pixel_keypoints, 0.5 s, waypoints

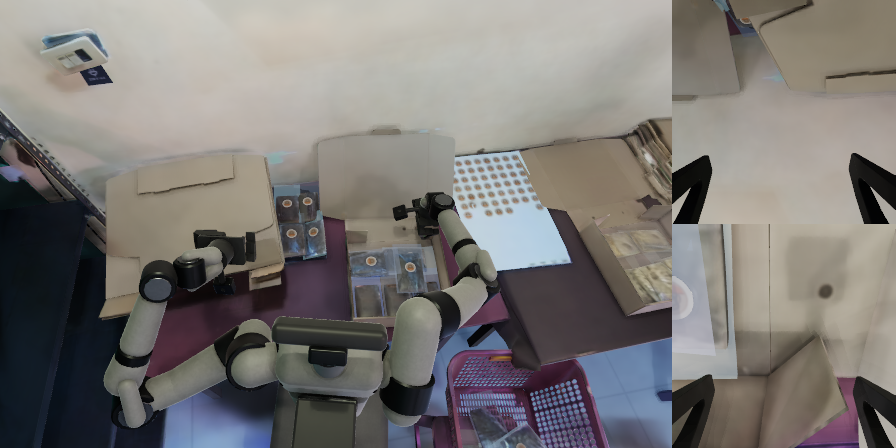R 291 6 1382, -1 52 86, -6 -85 52, 89. L -243 26 972, 8 -36 93, -100 -4 6, 89. Camera 1263, 1 -52 -86

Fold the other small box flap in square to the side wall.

R594477495590530494583484498 L381549500376515500422518500
